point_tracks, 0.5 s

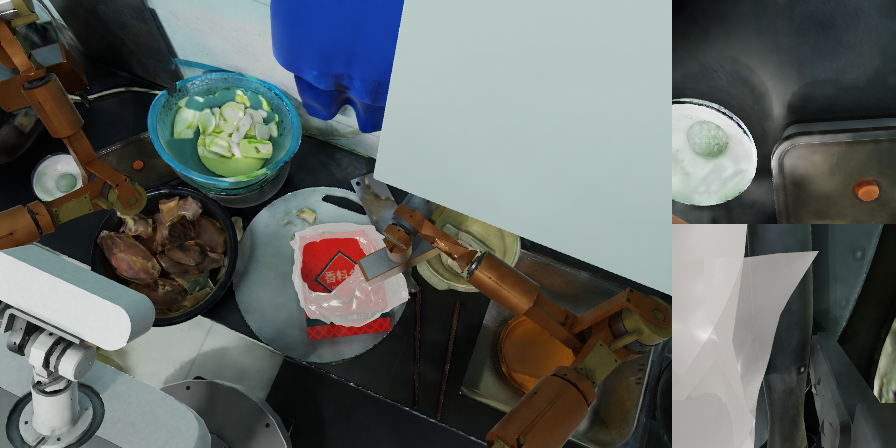R 137 88 1077, 14 24 96, 90 -44 -2, 17. L -550 -235 1041, 0 29 96, 93 -34 10, 84. Camera 1074, 0 -30 -95
0: (400.1, 255.5, 0.962)
1: (393.5, 270.0, 1.078)
2: (409.6, 262.1, 1.077)
10: (30.1, 74.4, 0.926)
11: (89.3, 99.9, 1.046)
12: (38.6, 116.3, 1.035)

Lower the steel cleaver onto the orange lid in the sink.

0: (403.3, 256.4, 0.948)
1: (396.2, 261.9, 1.067)
2: (405.0, 257.8, 1.066)
10: (30.0, 74.4, 0.926)
11: (89.3, 100.0, 1.046)
12: (38.6, 116.4, 1.035)
